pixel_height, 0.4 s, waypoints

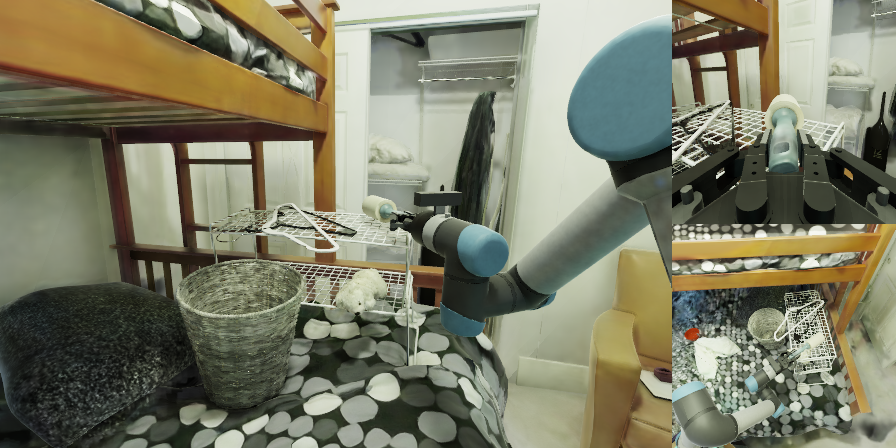R 158 146 792, -28 -2 96, 96 1 28, 25. Camera 556, 0 20 98, 100 0 0

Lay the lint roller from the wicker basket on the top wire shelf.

R400222397502500501475
